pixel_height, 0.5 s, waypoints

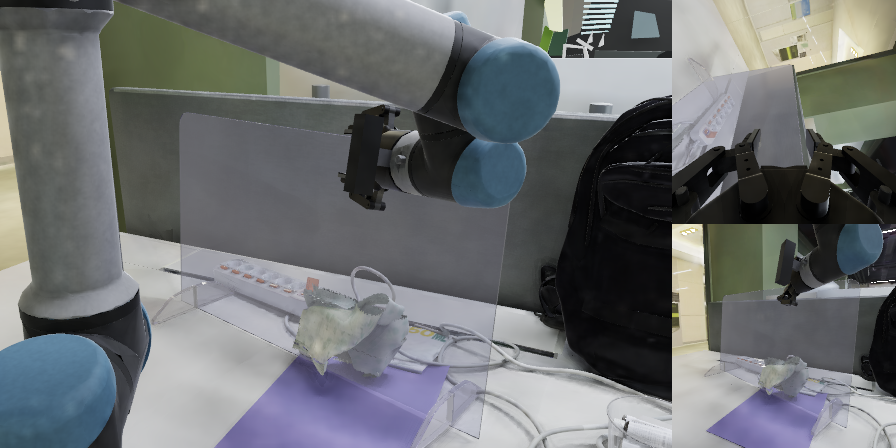R 22 169 835, -46 11 88, 15 -97 20, 53. Camera 555, 0 31 95, 100 0 0

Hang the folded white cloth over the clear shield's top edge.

R377224298490502511501
